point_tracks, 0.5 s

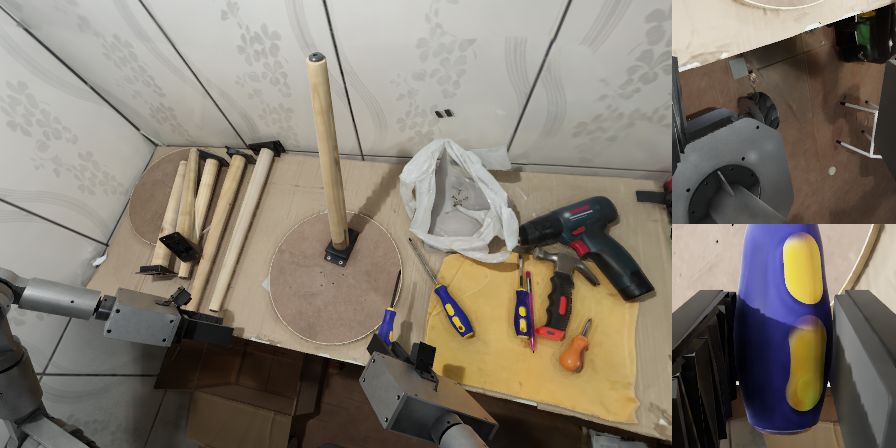R 77 197 520, -27 -17 95, 85 42 31, 27. L -203 182 573, 79 35 50, 54 0 -84, 58. Camera 681, -21 -39 -90
0: (425.5, 401.5, 0.406)
1: (373.2, 345.1, 0.512)
2: (397.4, 354.3, 0.527)
10: (142.6, 314.9, 0.512)
11: (223.9, 335.8, 0.540)
12: (212.9, 323.8, 0.606)

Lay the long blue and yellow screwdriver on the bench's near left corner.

0: (344.0, 385.8, 0.448)
1: (302.1, 337.2, 0.543)
2: (311.6, 339.7, 0.554)
10: (188.5, 303.4, 0.516)
11: (269.6, 312.2, 0.526)
12: (260.8, 311.9, 0.590)
